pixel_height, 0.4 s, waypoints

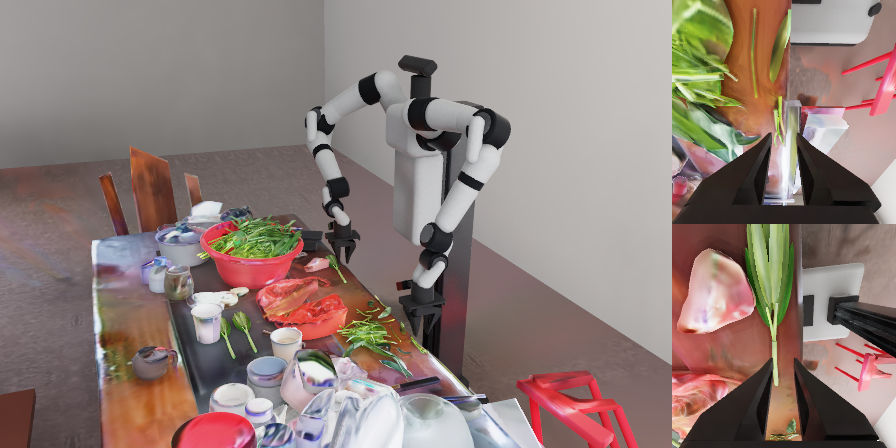R 22 817 1894, 2 100 1, 97 -2 26, 24. L 216 812 1436, 2 100 0, 94 -2 35, 30. Camera 860, 0 34 94, 100 0 0

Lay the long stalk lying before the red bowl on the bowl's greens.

R339271010499504502499 L421331048500500500499
